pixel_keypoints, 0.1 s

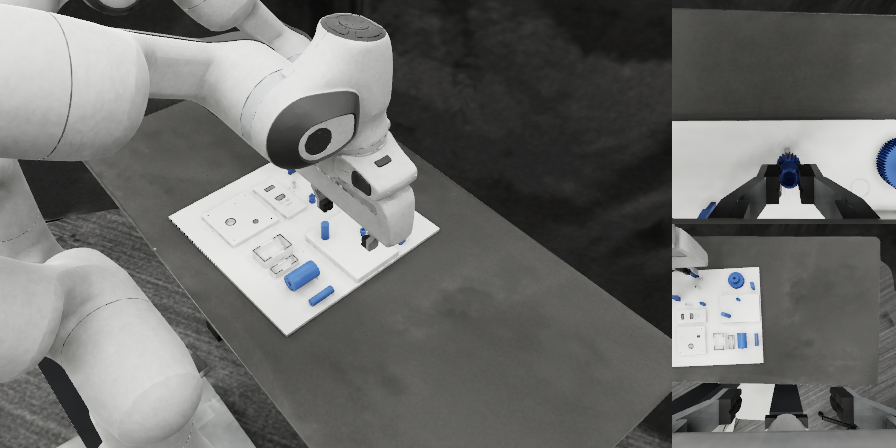R 15 -4 870, -1 70 71, 64 55 -54, 78. L 24 -131 1355, 0 71 71, 66 53 -53, 14. Camera 922, 0 -71 -71

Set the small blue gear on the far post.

L512337502515411505509404499
